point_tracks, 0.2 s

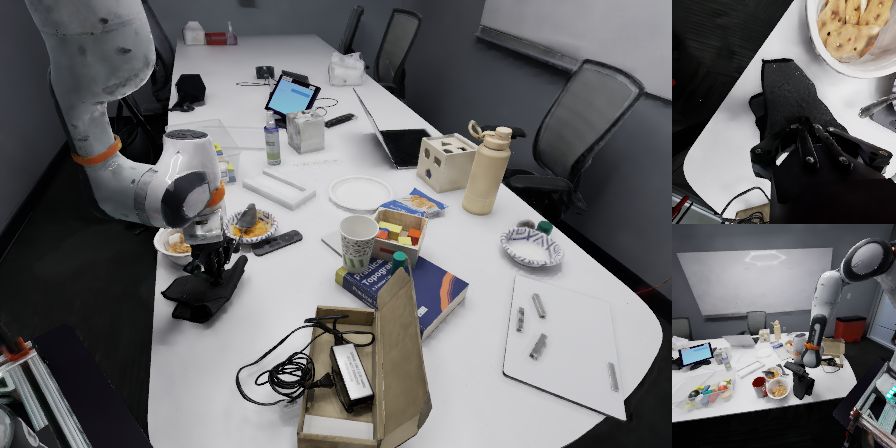R -267 125 823, -5 81 59, 49 -50 72, 9. Camera 634, 3 -81 -59
0: (207.7, 237.9, 0.753)
1: (211.2, 284.2, 0.813)
2: (220.7, 276.2, 0.834)

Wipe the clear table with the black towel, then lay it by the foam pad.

0: (193.2, 257.8, 0.706)
1: (200.0, 303.8, 0.770)
2: (207.1, 297.7, 0.784)
